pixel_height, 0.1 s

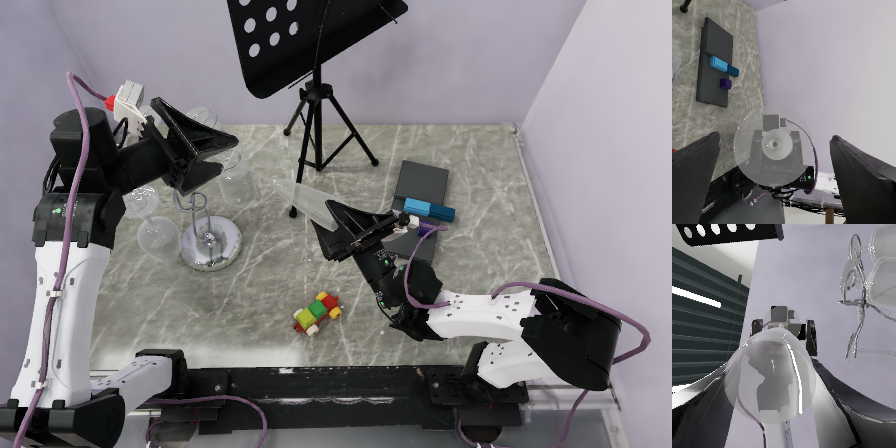R -1 622 403, -49 -38 78, -45 88 14, 53. L -171 532 450, 67 23 71, 43 -89 -12, 89. Camera 966, 2 85 52, 100 -2 0

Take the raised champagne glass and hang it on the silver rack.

R328211344500500500481 L225151433501499500501
